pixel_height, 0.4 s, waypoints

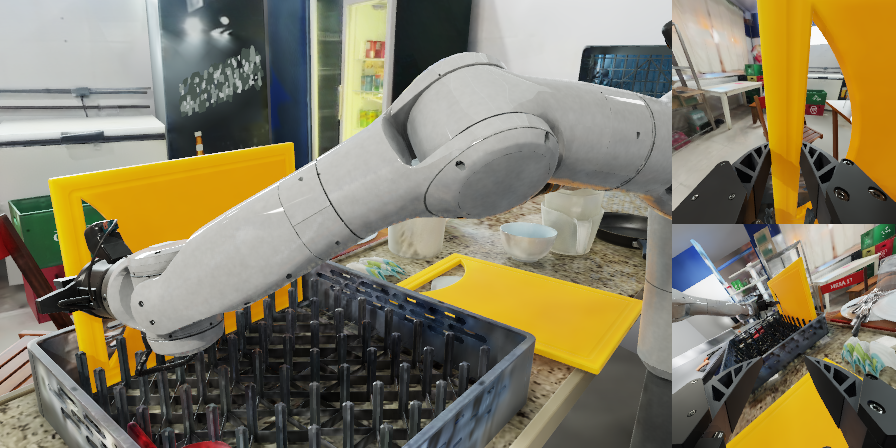R 257 266 917, -86 24 -45, -33 42 85, 56. L -337 293 638, -71 26 65, 67 0 74, 33. Camera 460, 0 31 95, 100 -1 0

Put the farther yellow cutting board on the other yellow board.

R403172260543473503499 L089287169517500521467
